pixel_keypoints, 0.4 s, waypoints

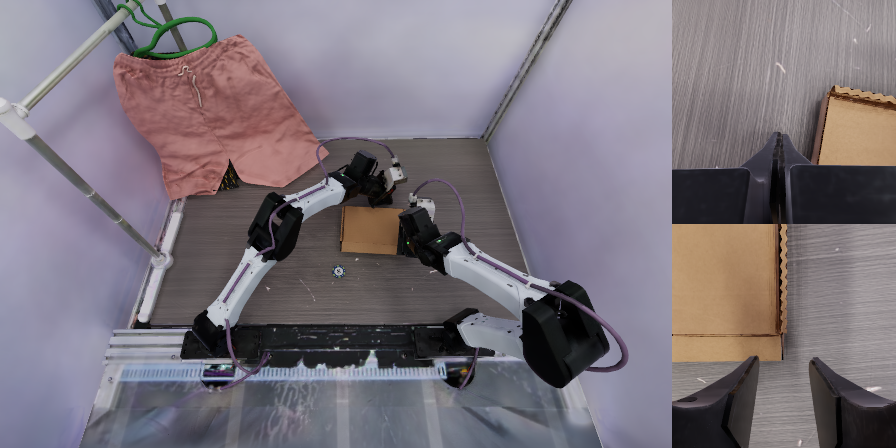R 214 62 869, 6 -16 99, 100 6 -5, 35. L 180 -78 983, 85 15 50, 14 86 -48, 0. Camera 855, -1 -49 -87

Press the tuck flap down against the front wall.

R582548500561531500583532500 L525456503556472499555464499
